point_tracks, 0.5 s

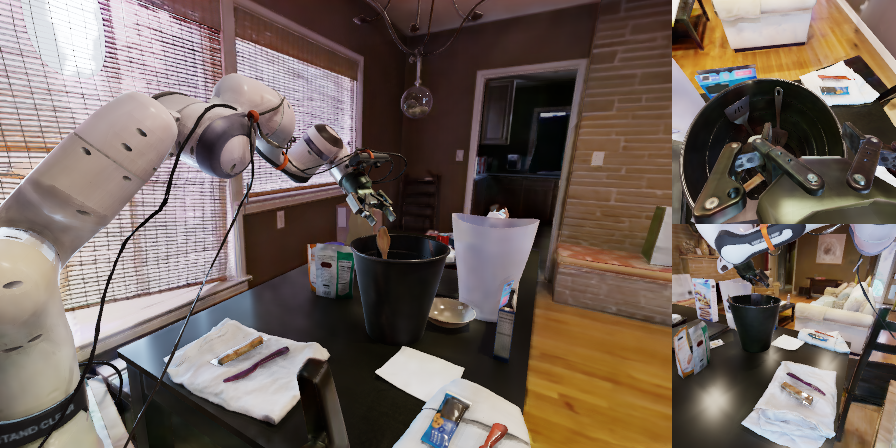R 134 -6 894, 53 76 -37, -69 14 -71, 88. Camera 533, 1 -98 -22
0: (360.6, 190.1, 0.938)
1: (396.4, 219.4, 0.933)
2: (373.3, 224.7, 0.855)

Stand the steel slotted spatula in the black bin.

0: (360.4, 189.9, 0.937)
1: (396.5, 219.1, 0.929)
2: (372.8, 224.2, 0.853)
